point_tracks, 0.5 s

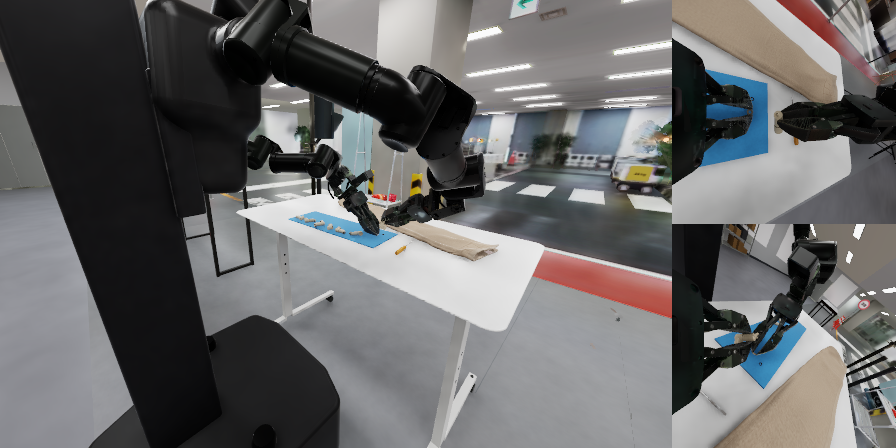R 172 -10 875, -65 27 71, 72 51 46, 15. L 150 31 939, 55 83 -5, -64 38 -67, 12. Camera 361, 0 -94 -33
0: (414.5, 210.6, 0.790)
1: (381.7, 218.5, 0.867)
2: (387.9, 223.6, 0.883)
10: (358.1, 205.8, 0.945)
11: (373.3, 233.8, 0.928)
12: (377.8, 230.4, 0.950)

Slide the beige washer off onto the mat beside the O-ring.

0: (414.5, 210.6, 0.789)
1: (383.0, 219.6, 0.870)
2: (386.6, 222.5, 0.880)
10: (358.2, 205.9, 0.944)
11: (372.9, 234.4, 0.924)
12: (378.5, 230.2, 0.951)
